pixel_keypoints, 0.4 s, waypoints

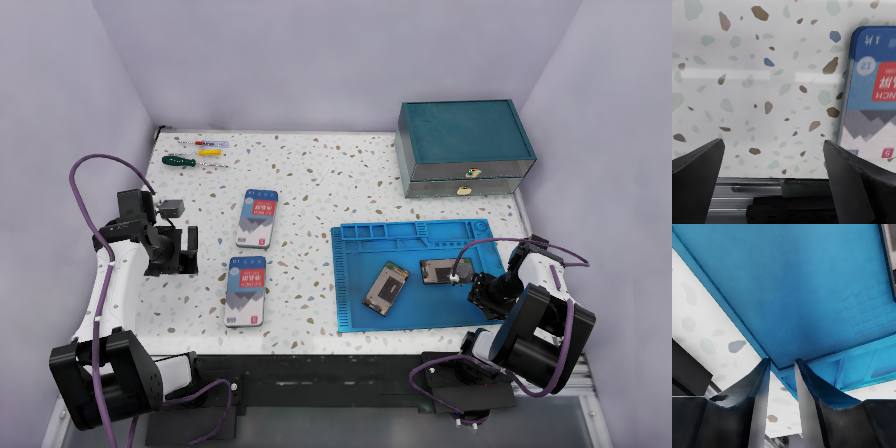R 372 213 964, -24 47 85, 39 -76 52, 21. L -363 103 896, -4 17 98, 100 -2 4, 80. Camera 957, 2 -52 -86

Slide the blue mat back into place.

R685595484651630487655604489 L319563500361567500321569500
